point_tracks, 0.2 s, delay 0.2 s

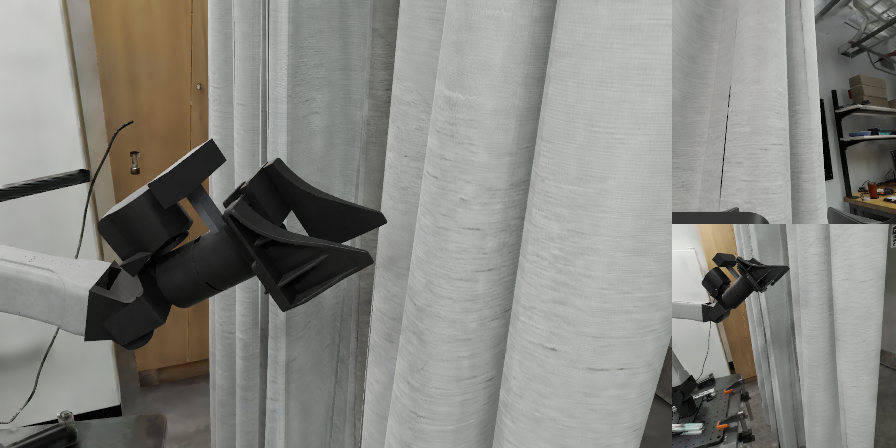R 26 15 540, 83 -40 -40, -22 43 -88, 74. Camera 708, 0 -92 -38
0: (259.7, 289.7, 0.588)
1: (374.7, 218.5, 0.581)
2: (356.0, 266.9, 0.499)

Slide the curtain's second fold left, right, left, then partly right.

0: (244.2, 309.7, 0.602)
1: (358.4, 244.0, 0.598)
2: (338.1, 294.3, 0.515)
